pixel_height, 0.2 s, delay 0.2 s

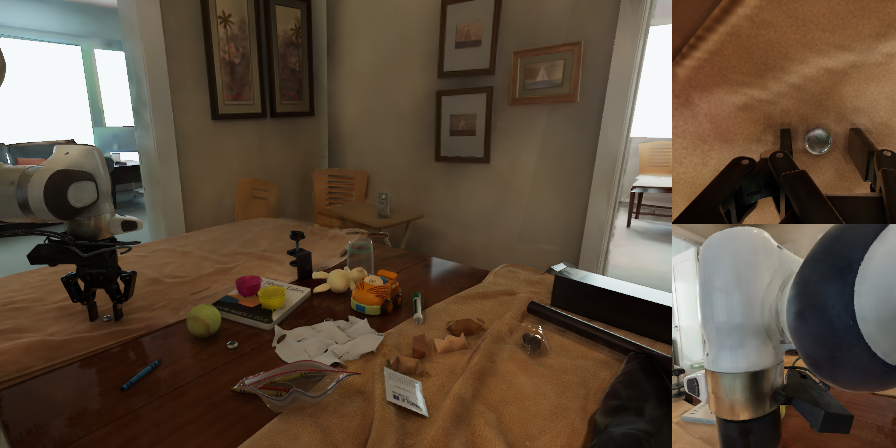R -479 400 753, 1 100 -2, -100 1 -4, 47. Camera 415, 0 26 96, 100 1 0

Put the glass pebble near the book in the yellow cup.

R108318006502500501501
